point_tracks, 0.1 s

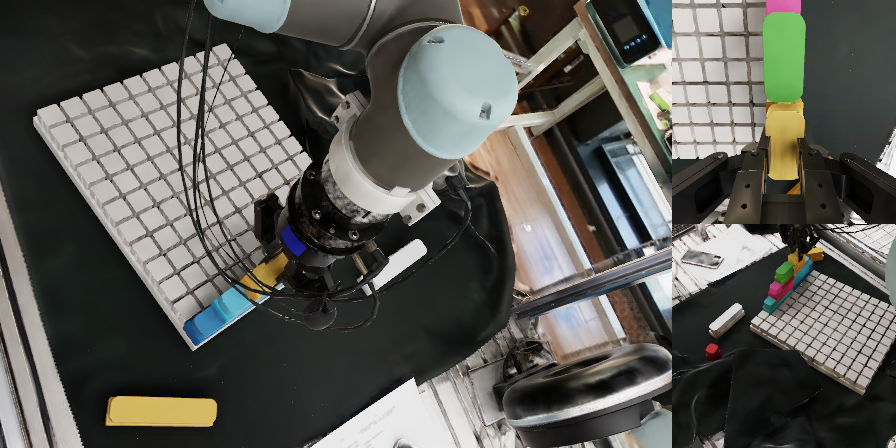R -74 55 676, -41 39 83, 59 80 -8, 22. Camera 768, 41 -38 -83
0: (312.2, 232.2, 0.577)
1: (265.0, 255.3, 0.678)
2: (285.4, 283.5, 0.675)

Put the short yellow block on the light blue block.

0: (310.1, 234.1, 0.582)
1: (268.8, 264.2, 0.682)
2: (278.4, 277.5, 0.680)
